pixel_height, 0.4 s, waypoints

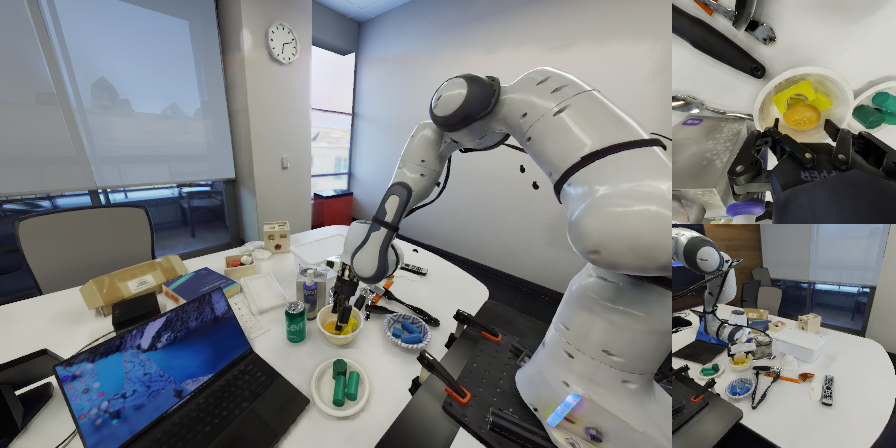R 20 560 607, -21 97 -11, 14 -8 -99, 81. Camera 612, 1 34 94, 100 -3 0

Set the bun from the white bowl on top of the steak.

R334328025500500500499
